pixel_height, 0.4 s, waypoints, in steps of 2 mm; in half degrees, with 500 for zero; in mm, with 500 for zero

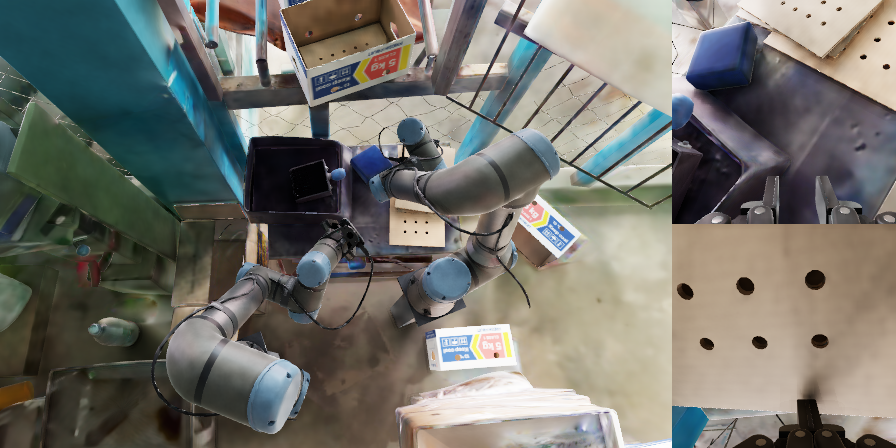R 291 1404 726, 27 91 32, -94 18 28, 0. L 30 1304 387, 30 78 55, 61 28 -74, 27. Camera 2031, 0 95 30, 100 0 0

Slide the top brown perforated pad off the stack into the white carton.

R422144313500500500501 L376218351525544514501
